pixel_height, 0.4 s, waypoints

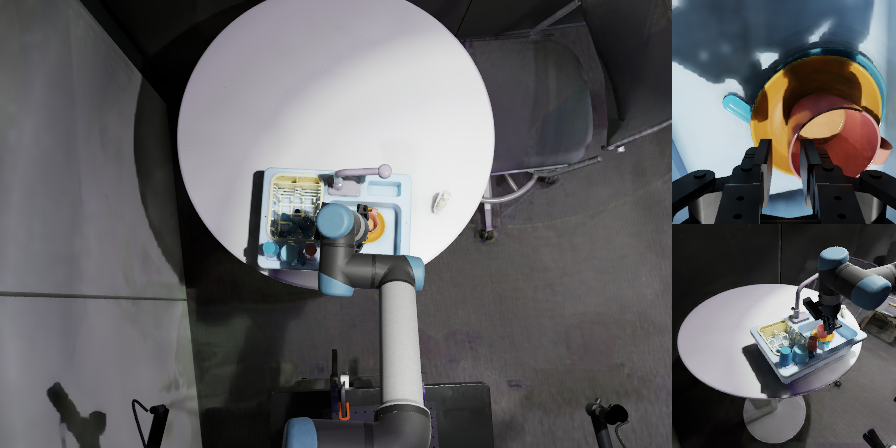R 72 1369 186, 27 96 4, 21 -10 97, 18. Camera 1475, 0 99 15, 100 0 0

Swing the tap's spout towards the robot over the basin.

R372208238496493511500
